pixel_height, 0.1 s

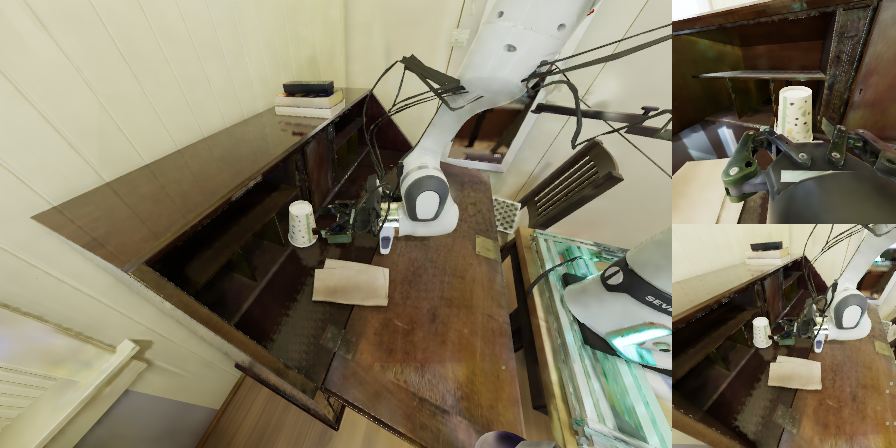R -74 387 423, -98 12 14, 14 2 99, 82. Camera 454, -3 69 72, 100 5 0

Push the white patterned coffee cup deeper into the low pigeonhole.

R320219078503501502499
